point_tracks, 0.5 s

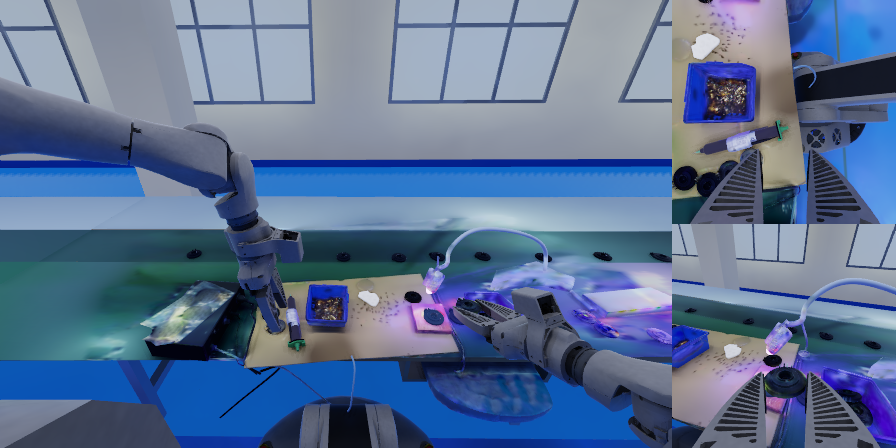R 318 201 646, -22 -4 97, 96 -20 21, 55. L -131 207 623, 17 87 46, -2 47 -88, 61. Base. Camera 602, 0 -89 -46
0: (512.5, 329.5, 0.529)
1: (455.7, 312.5, 0.638)
2: (482.5, 304.1, 0.654)
10: (263.7, 272.9, 0.568)
11: (275.1, 328.4, 0.587)
12: (282.3, 301.5, 0.659)
base: (0.000, 0.000, 0.000)

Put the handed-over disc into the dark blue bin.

0: (564.5, 339.8, 0.516)
1: (507.4, 318.6, 0.633)
2: (527.7, 316.9, 0.637)
10: (254.3, 289.3, 0.555)
11: (254.6, 346.6, 0.573)
12: (275.3, 318.3, 0.642)
